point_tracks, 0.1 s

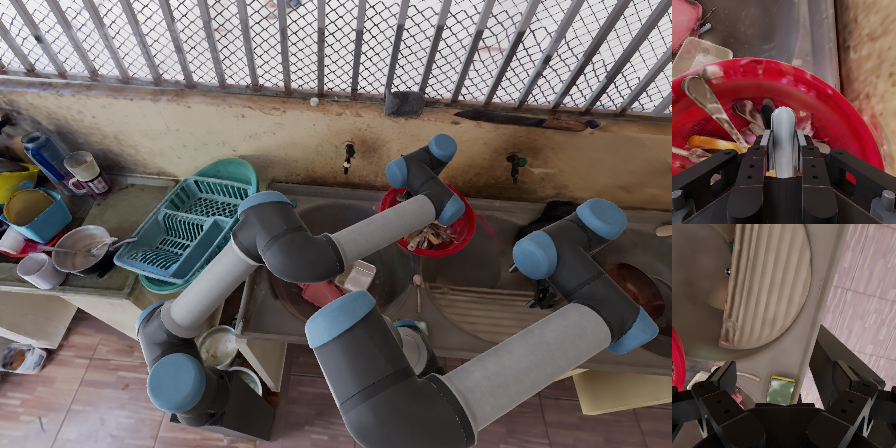R 456 154 849, -6 58 81, 15 81 -56, 85. L 243 -92 1180, -15 39 91, 19 -89 42, 20. Camera 1072, 2 -56 -83
0: (549.6, 263.2, 0.751)
1: (512.7, 268.1, 0.879)
2: (532.3, 307.3, 0.819)
10: (420.2, 178.9, 1.071)
11: (407.9, 191.9, 1.189)
12: (406.7, 202.0, 1.172)

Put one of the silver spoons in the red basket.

0: (549.7, 263.1, 0.751)
1: (512.8, 268.0, 0.879)
2: (532.3, 307.3, 0.819)
10: (422.6, 180.9, 1.098)
11: (409.9, 196.8, 1.209)
12: (409.8, 201.8, 1.201)
